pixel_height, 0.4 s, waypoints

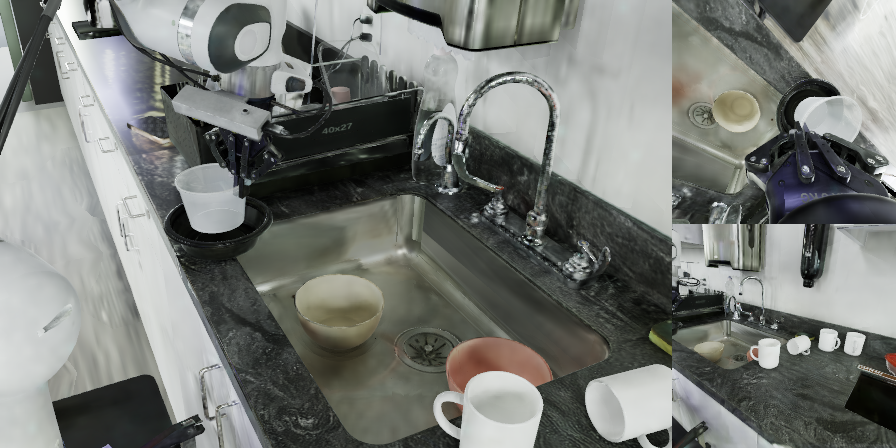R -148 468 927, -14 99 6, -90 -15 41, 4. Camera 727, 0 50 87, 100 0 0

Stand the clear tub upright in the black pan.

R245205229501499500496
